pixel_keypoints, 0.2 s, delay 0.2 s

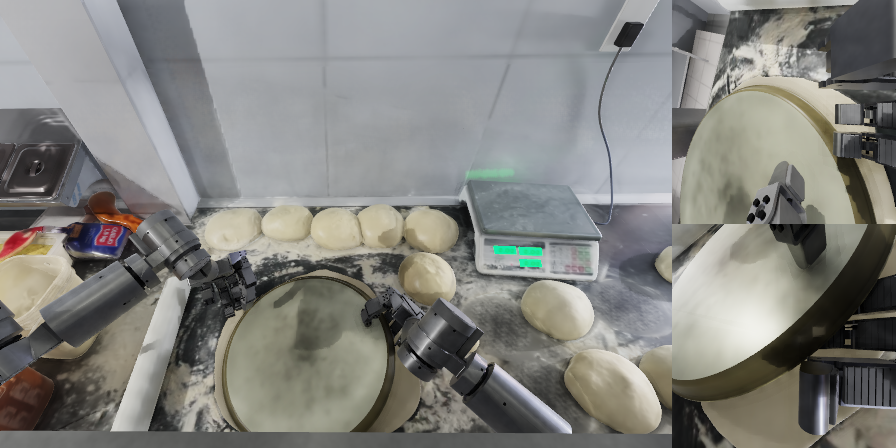R 96 258 769, -73 57 38, -61 -28 -75, 19, tips -84 -75 132, -60 -96 120, -34 -105 112, -6 -90 64. L -237 208 796, 54 84 5, -58 33 75, 45, tips -57 82 128, -63 132 123, -41 159 128, -11 105 31. Base. Camera 803, -1 -69 -73

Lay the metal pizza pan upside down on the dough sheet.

R580625500542660491537660510t499500500i500499501m500500500 L384567495407629487414624493t500503498i502496498m502496499r500500500 B500500500
